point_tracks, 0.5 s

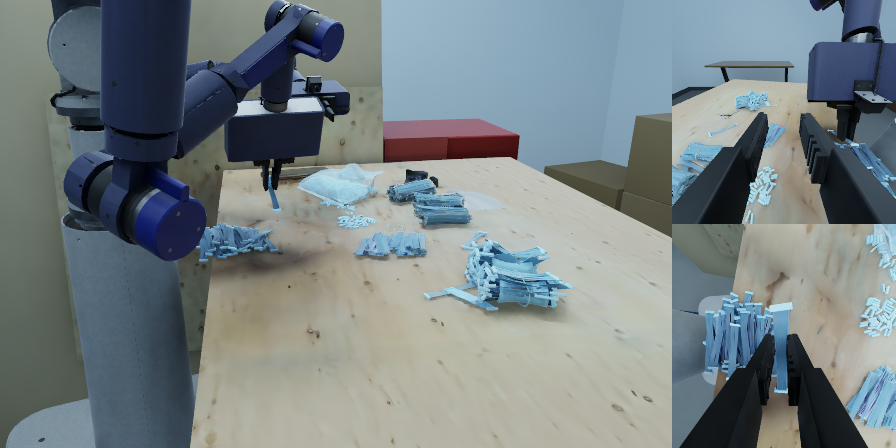R -111 -72 977, -13 73 67, 94 -12 31, 8. L -24 -199 1058, 30 48 -82, -95 11 -29, 23. Camera 365, 0 -94 -33
0: (274.3, 121.6, 0.897)
1: (262.2, 182.7, 0.972)
2: (278.5, 181.1, 0.981)
10: (305.8, 96.8, 1.157)
11: (311.5, 116.8, 1.052)
12: (334.0, 115.4, 1.065)

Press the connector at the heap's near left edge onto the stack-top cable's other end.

0: (259.9, 126.0, 0.918)
1: (253.3, 192.5, 0.978)
2: (266.6, 191.2, 0.985)
10: (305.8, 96.9, 1.157)
11: (311.5, 116.9, 1.052)
12: (334.0, 115.5, 1.065)
